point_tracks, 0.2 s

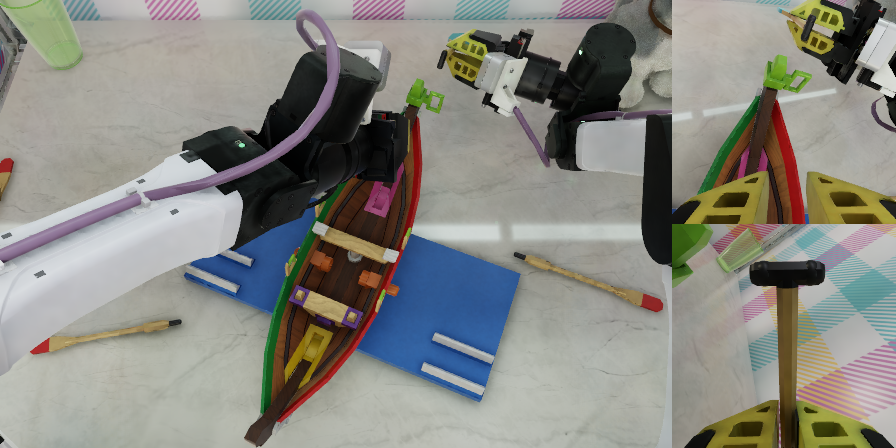R 157 -231 768, -91 -38 18, 23 -81 -54, 6. L 52 -102 638, 47 -31 83, 88 14 -46, 18. Camera 714, -2 -46 -89
0: (542.2, 80.6, 0.746)
1: (451.0, 59.7, 0.775)
2: (457.8, 40.4, 0.761)
10: (330.9, 154.1, 0.539)
11: (399.6, 132.8, 0.629)
12: (367.6, 130.6, 0.647)

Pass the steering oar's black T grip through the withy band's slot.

0: (538.4, 97.8, 0.776)
1: (451.0, 75.8, 0.801)
2: (455.9, 61.8, 0.791)
10: (384.5, 159.0, 0.563)
11: (428.4, 126.3, 0.658)
12: (395.8, 116.9, 0.666)
